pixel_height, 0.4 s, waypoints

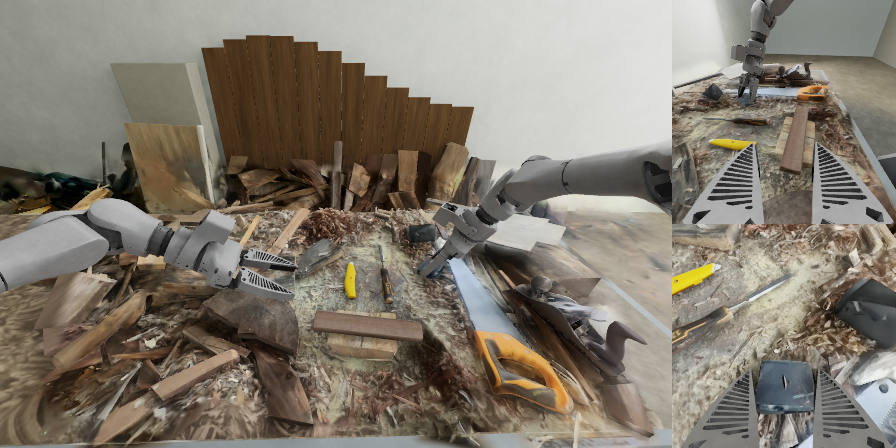R 292 576 636, -33 91 26, 63 0 78, 81. L -104 428 425, 87 49 8, 9 0 -100, 73. Base. Camera 605, 0 55 83, 100 0 0

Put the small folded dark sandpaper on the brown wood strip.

R430265029500500500448 L289280177500500500501 B500500500
